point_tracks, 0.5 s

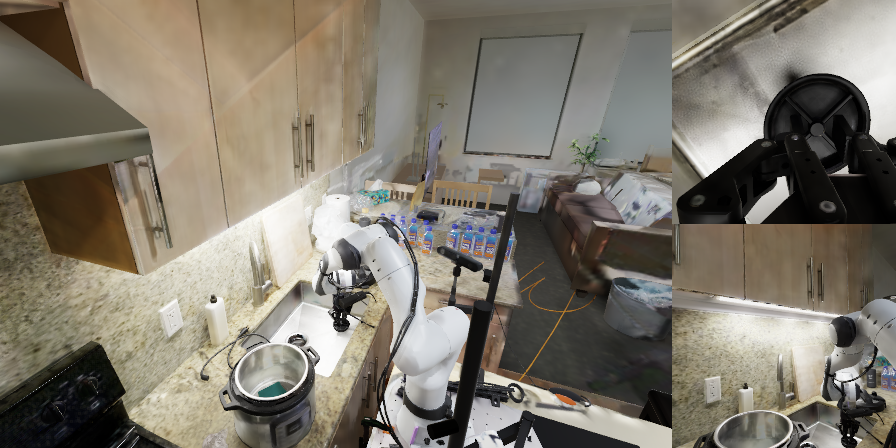R 25 466 1527, 5 94 33, -79 24 -57, 25. Camera 1081, 0 -92 -39
0: (340.2, 300.6, 1.488)
1: (344.9, 320.7, 1.540)
2: (337.6, 324.6, 1.514)

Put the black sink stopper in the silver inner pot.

0: (336.6, 285.4, 1.392)
1: (339.1, 308.0, 1.440)
2: (335.7, 309.9, 1.428)
